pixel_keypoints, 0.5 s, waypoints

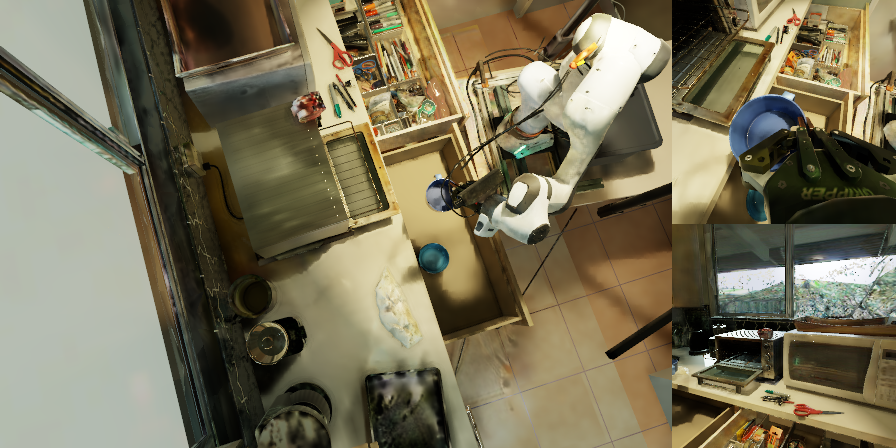R 377 -123 1411, -44 -44 78, 82 -56 15, 6. Camera 1773, 0 -18 -98

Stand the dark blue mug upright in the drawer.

R626500640604479633608476632
